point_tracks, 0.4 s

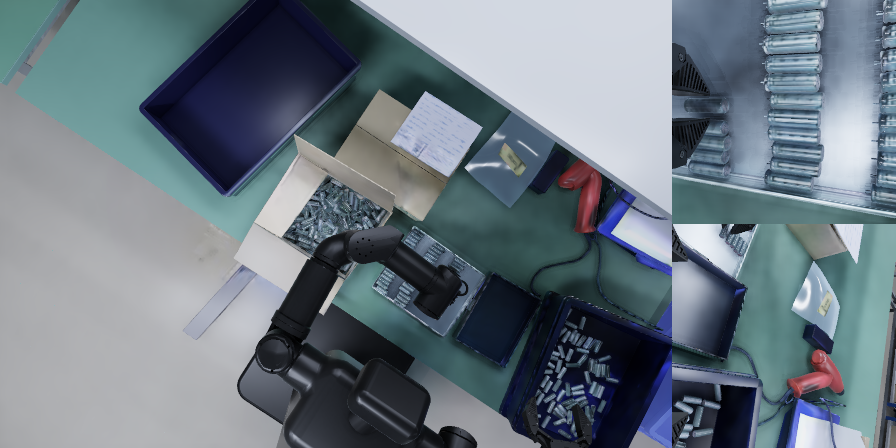R 573 454 1203, 14 -76 63, 98 18 -1, 108. L 365 173 1473, 36 4 93, 53 -83 -17, 18. Camera 1513, 0 -5 -100
0: (560.3, 444.1, 1.128)
1: (528.8, 391.2, 1.204)
2: (576.5, 400.0, 1.203)
10: (443.4, 280.1, 1.362)
11: (452.1, 272.6, 1.470)
12: (445.3, 282.3, 1.476)

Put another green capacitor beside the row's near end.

10: (442.0, 280.3, 1.352)
11: (450.4, 272.2, 1.461)
12: (443.9, 281.8, 1.468)
